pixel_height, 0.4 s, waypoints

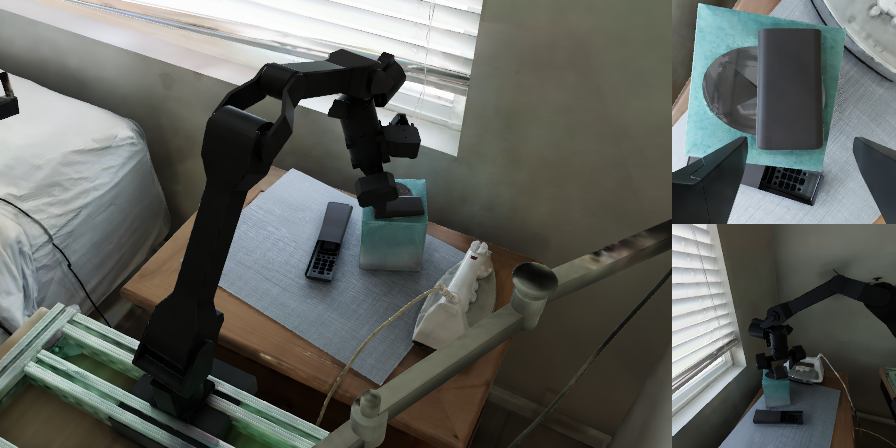R 72 763 831, 24 97 -1, 9 -3 -100, 65. Camera 934, 0 71 71, 100 0 0

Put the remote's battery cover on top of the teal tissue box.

R367185217501500499501
